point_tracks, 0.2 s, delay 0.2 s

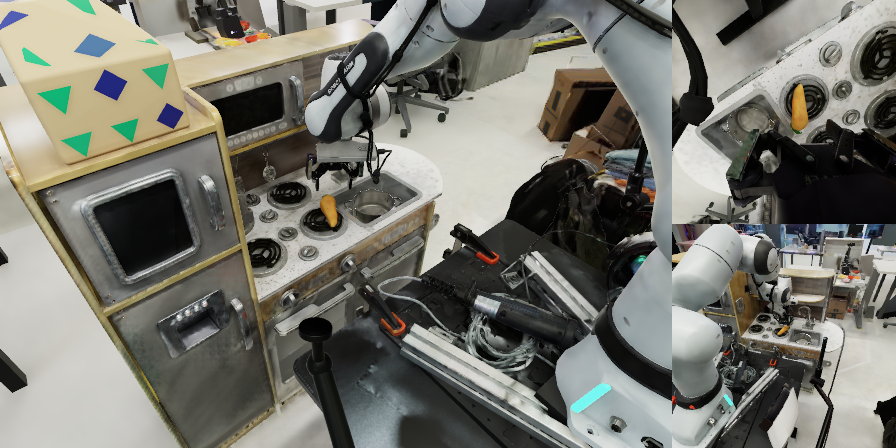R -7 -94 1063, -6 74 67, -99 6 -16, 78. Camera 798, 0 -76 -65
0: (335.8, 148.9, 0.982)
1: (351.5, 187.4, 1.070)
2: (314.6, 189.3, 1.055)

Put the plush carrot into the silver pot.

0: (334.1, 150.8, 0.992)
1: (350.5, 188.5, 1.081)
2: (311.9, 190.7, 1.064)
